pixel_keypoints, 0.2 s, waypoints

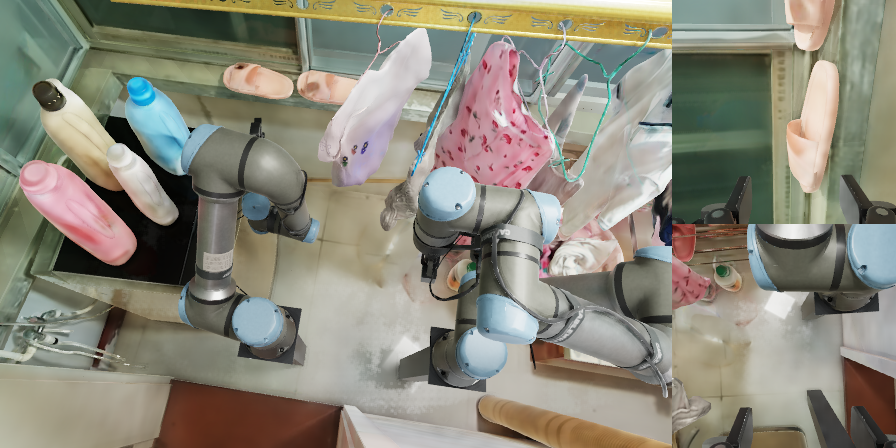R 197 72 870, 14 40 91, -19 91 -37, 67. L -241 -304 1302, -4 -85 52, 0 52 85, 60. Camera 2103, 0 -37 -93

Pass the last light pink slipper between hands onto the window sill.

done
